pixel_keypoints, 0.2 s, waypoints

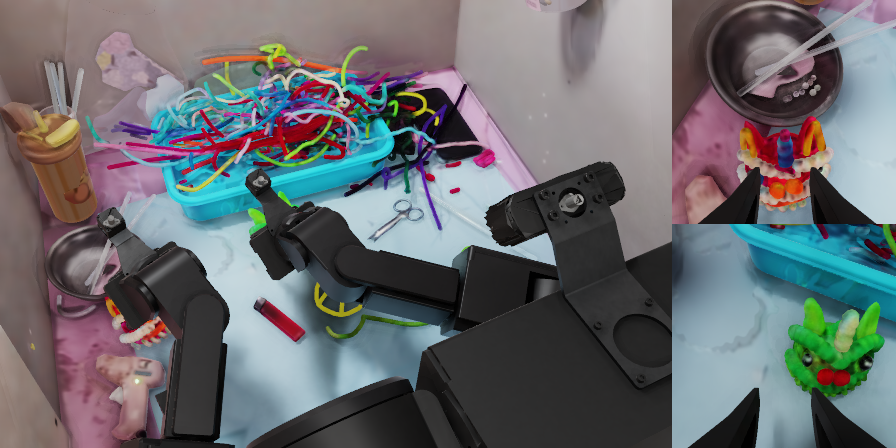R -94 25 1083, -42 4 91, 75 -54 38, 33. L -262 84 1000, -44 11 89, 73 -54 42, 30. Camera 929, 0 -63 -77

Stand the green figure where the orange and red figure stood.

R467508505421529504453499505 L329586510323578509291614506
